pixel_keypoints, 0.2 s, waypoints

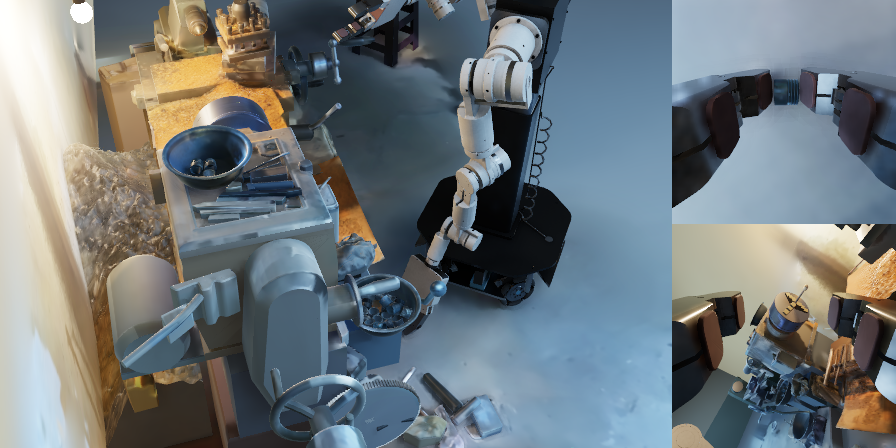R 31 -626 2511, -66 45 -61, -39 49 78, 101. L 245 379 2914, -30 84 45, -62 -53 58, 40. Base. Head 10 62. Camera 2258, 0 -74 -67

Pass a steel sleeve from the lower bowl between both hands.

R534187500518183500502222500 L578616500560647501573663499 B500500500
